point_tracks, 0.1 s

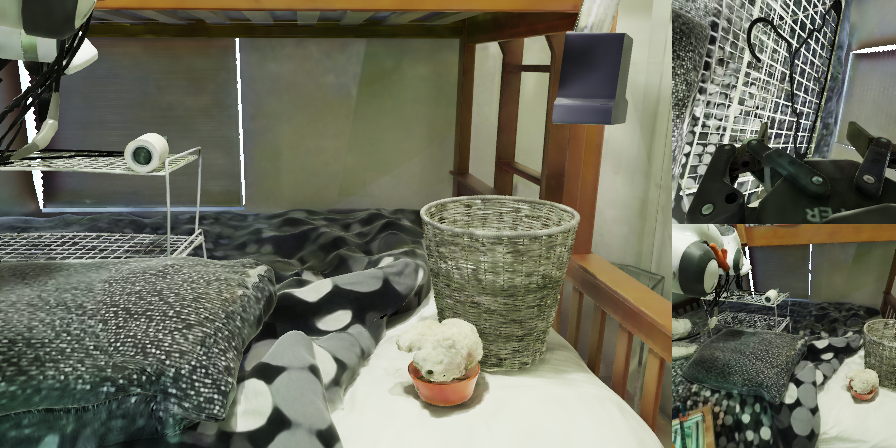R -533 -211 1126, -31 55 78, -19 -84 51, 87. Camera 549, 0 -97 -26
0: (46.8, 62.5, 1.033)
1: (49.2, 132.8, 1.099)
2: (52.0, 90.0, 1.154)

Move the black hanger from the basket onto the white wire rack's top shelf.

done
